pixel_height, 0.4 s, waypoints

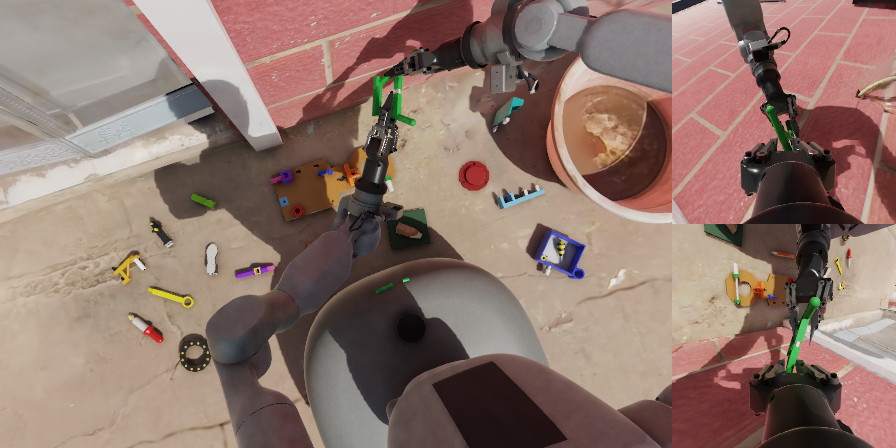R 109 780 338, -65 76 8, -74 -60 -32, 19. L 109 770 287, 20 -44 87, 48 82 31, 26. Camera 1142, 0 100 5, 100 0 0

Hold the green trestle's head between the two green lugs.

R394098293496499478481 L388093382503497499497
